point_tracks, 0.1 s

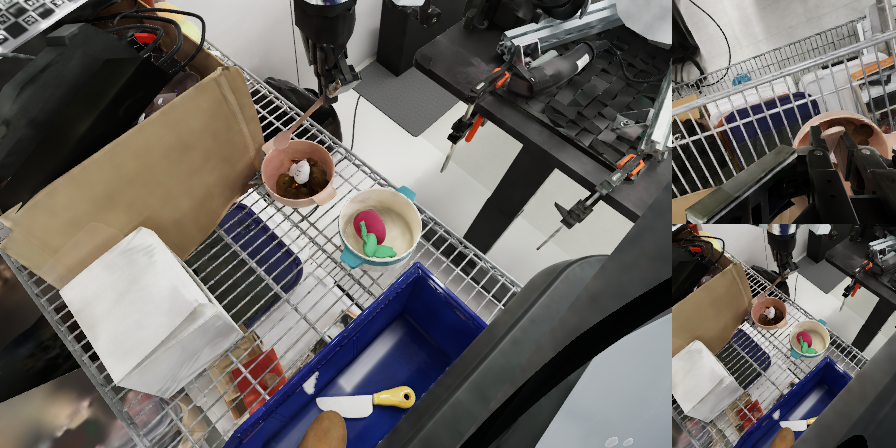R -11 -192 611, 0 45 89, 45 80 -41, 13. Camera 611, 0 -45 -89
0: (326.2, 20.9, 0.504)
1: (323.3, 85.9, 0.618)
2: (333.3, 101.1, 0.604)

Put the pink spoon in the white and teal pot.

0: (328.1, 20.3, 0.500)
1: (326.0, 88.9, 0.611)
2: (332.5, 97.9, 0.603)
